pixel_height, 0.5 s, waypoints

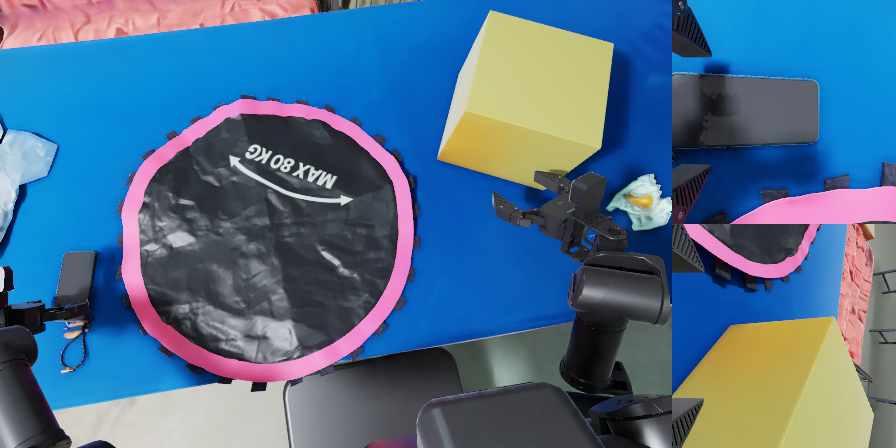R 411 825 363, -38 57 73, 89 2 46, 108. L -595 969 108, -1 95 31, 100 0 3, 96. Camera 1004, 3 95 30, 100 -3 0

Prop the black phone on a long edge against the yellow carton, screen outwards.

L072305009500500500464
